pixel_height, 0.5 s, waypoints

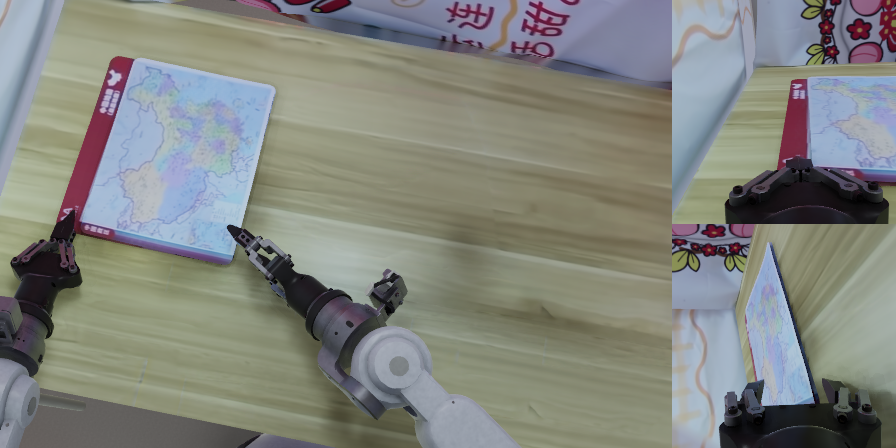R -129 1075 273, -66 43 62, 31 90 -29, 66. L -374 1102 320, 12 43 90, 99 1 -14, 0. Camera 1110, 0 96 27, 100 0 0

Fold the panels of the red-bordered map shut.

R235244037499502498501 L075220000497500499500
